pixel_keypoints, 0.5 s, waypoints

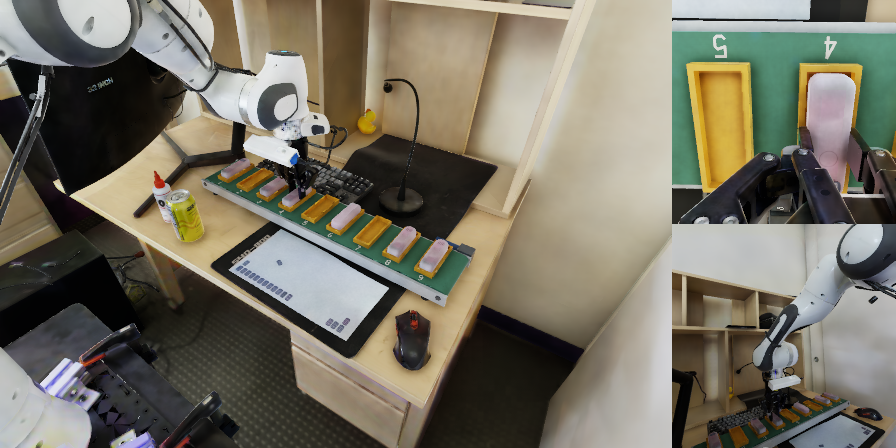R -102 -84 984, 1 77 64, -81 -37 46, 30. Camera 632, -1 -77 -64

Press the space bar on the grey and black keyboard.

R457385489471453487451441494
